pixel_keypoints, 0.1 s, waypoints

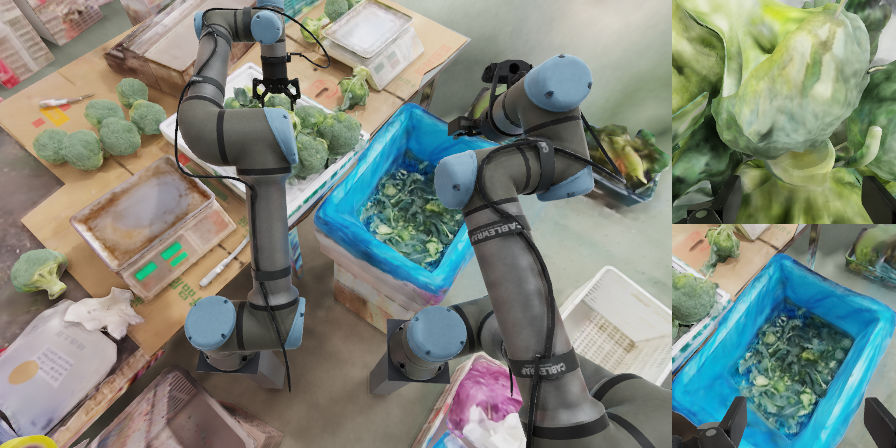R 305 -192 812, 1 -2 100, 100 4 -1, 88. L -188 -366 1216, -1 78 62, 100 0 2, 87. Camera 1051, 1 -48 -88

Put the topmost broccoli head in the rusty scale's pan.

L441285520459341515428341515
